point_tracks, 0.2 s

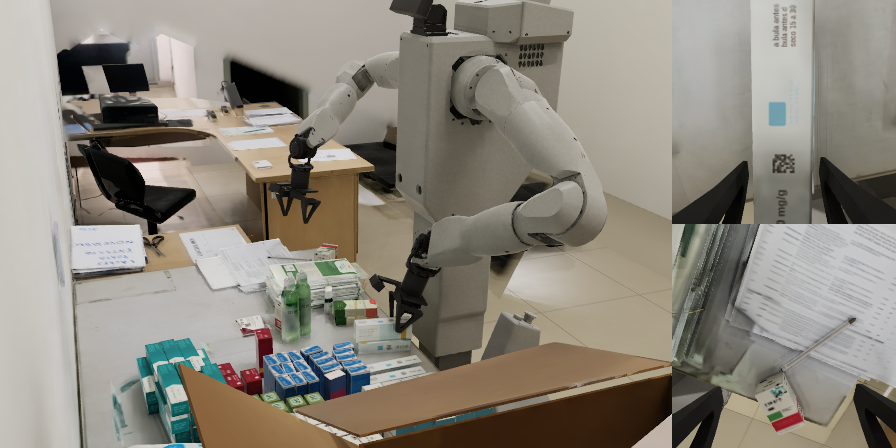R -123 -24 2237, -13 97 22, -70 -25 67, 89. L 151 247 1824, -35 90 27, -14 -34 93, 49. Camera 925, 0 -94 -34
0: (300.2, 177.4, 2.210)
1: (307.8, 220.4, 2.200)
2: (284.0, 211.8, 2.273)
10: (415.3, 281.1, 1.792)
11: (393.9, 317.0, 1.856)
12: (400.0, 329.9, 1.792)

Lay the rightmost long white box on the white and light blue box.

0: (300.2, 177.3, 2.210)
1: (307.7, 220.3, 2.200)
2: (283.9, 211.8, 2.273)
10: (415.2, 281.1, 1.792)
11: (393.6, 316.8, 1.858)
12: (400.0, 330.2, 1.791)
